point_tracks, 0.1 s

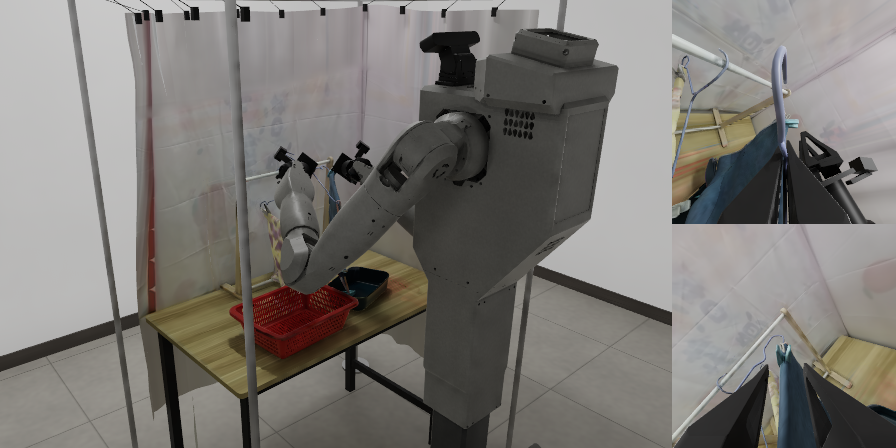R 19 -200 2108, -29 -13 95, 79 53 31, 41. L -94 -192 2022, 21 -19 96, 57 -77 -28, 4. Base. Camera 1005, 0 -94 -34
0: (351.9, 169.2, 1.994)
1: (334.6, 163.1, 2.098)
2: (348.2, 172.8, 2.117)
10: (299.0, 171.6, 1.907)
11: (310.5, 164.9, 2.019)
12: (306.5, 170.6, 2.026)
base: (0.000, 0.000, 0.000)

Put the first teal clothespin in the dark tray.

0: (351.5, 169.5, 2.007)
1: (334.3, 163.3, 2.112)
2: (347.9, 172.9, 2.131)
10: (299.1, 171.6, 1.907)
11: (310.1, 165.4, 2.019)
12: (306.8, 170.1, 2.025)
